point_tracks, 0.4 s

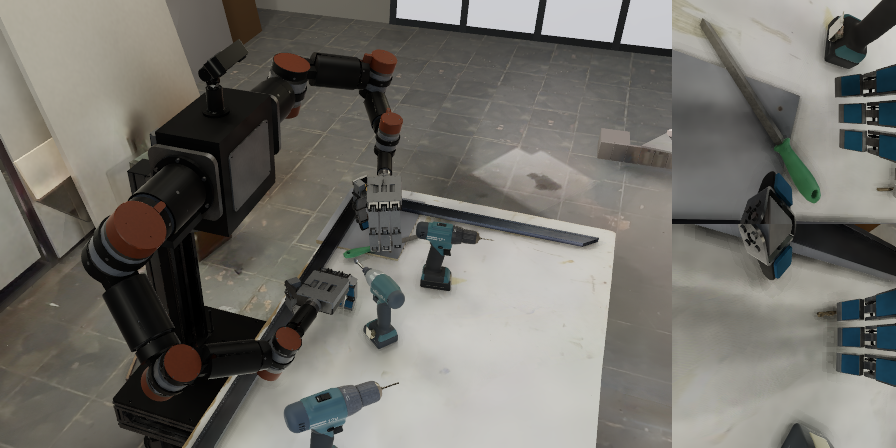R -57 237 1905, -6 79 61, -83 30 -47, 74, tips -100 -54 143, -121 -143 145, -95 -161 142, -67 -176 139. L 110 26 2111, 7 79 61, 45 52 -72, 75, tips -103 54 141, -119 147 144, -90 161 142, -58 169 138. Camera 1294, 0 -83 -56
0: (316.7, 278.4, 1.832)
1: (329.3, 305.0, 1.927)
2: (300.2, 317.5, 1.883)
3: (-0.100, -0.054, 0.143)
4: (-0.121, -0.143, 0.145)
5: (-0.095, -0.161, 0.142)
6: (-0.067, -0.176, 0.139)
10: (371.0, 200.5, 2.038)
11: (380.4, 241.3, 2.077)
12: (364.9, 224.5, 2.146)
13: (-0.103, 0.054, 0.141)
14: (-0.119, 0.147, 0.144)
15: (-0.090, 0.161, 0.142)
16: (-0.058, 0.169, 0.138)

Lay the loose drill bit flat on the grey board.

0: (318.6, 273.5, 1.849)
1: (331.4, 300.1, 1.945)
2: (301.6, 312.7, 1.899)
3: (-0.100, -0.054, 0.142)
4: (-0.120, -0.141, 0.144)
5: (-0.094, -0.160, 0.142)
6: (-0.066, -0.176, 0.139)
10: (371.0, 200.6, 2.038)
11: (380.6, 241.5, 2.076)
12: (364.8, 224.4, 2.146)
13: (-0.102, 0.055, 0.141)
14: (-0.119, 0.146, 0.144)
16: (-0.058, 0.168, 0.137)
